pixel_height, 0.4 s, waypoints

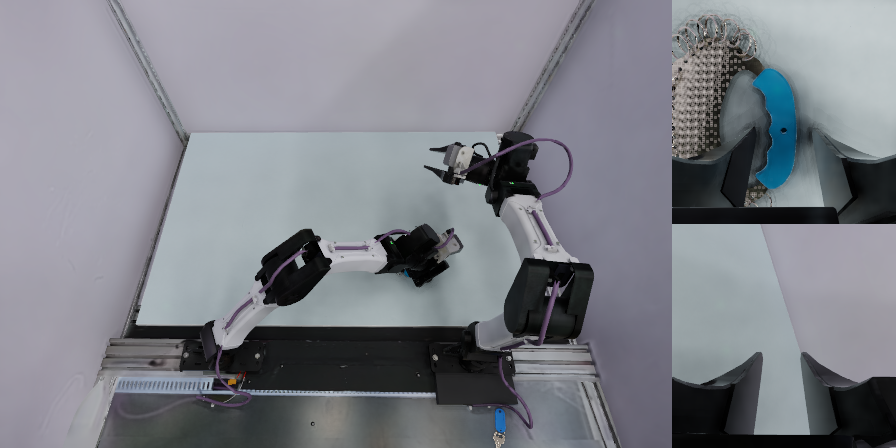R 220 678 590, -87 16 47, 27 -65 71, 37. L 237 949 422, 65 72 23, 34 0 -94, 53. Camera 967, -1 86 52, 100 1 0

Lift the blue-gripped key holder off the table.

R431159289499500500499 L424270016499500502447
